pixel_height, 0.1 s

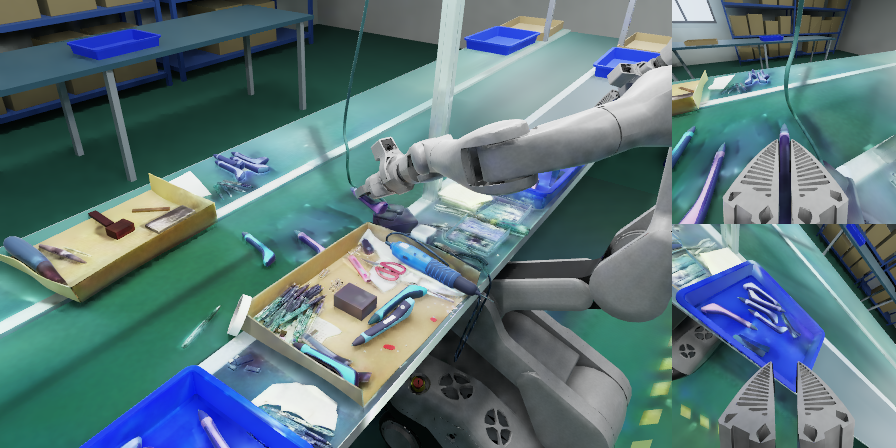R 790 597 1544, -36 82 45, 6 -46 88, 41. L 73 694 1264, -38 62 69, 88 0 48, 18. Camera 792, 0 53 85, 100 0 0

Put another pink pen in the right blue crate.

R594121195500500500501 L374193099499507500482
